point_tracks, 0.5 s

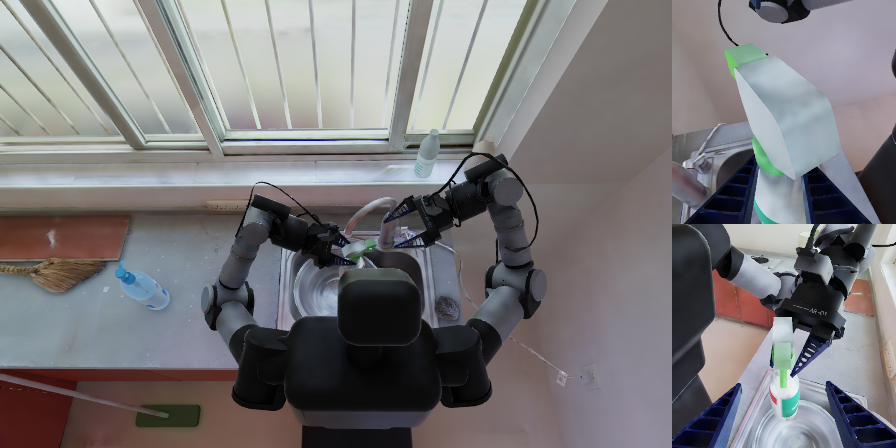R 143 24 1023, -90 41 16, -32 -87 38, 71. L 51 90 1092, 91 34 24, -22 88 -41, 35. Camera 1575, -2 -45 -89
0: (436.1, 214.0, 1.003)
1: (398.8, 249.0, 1.005)
2: (385.5, 218.1, 1.040)
10: (314.1, 242.5, 1.063)
11: (352.6, 266.3, 1.080)
12: (356.7, 247.8, 1.103)

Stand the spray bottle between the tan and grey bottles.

0: (428.3, 218.0, 1.007)
1: (390.9, 252.6, 1.008)
2: (378.0, 221.7, 1.043)
10: (314.3, 242.4, 1.062)
11: (354.1, 260.3, 1.086)
12: (355.6, 253.6, 1.095)
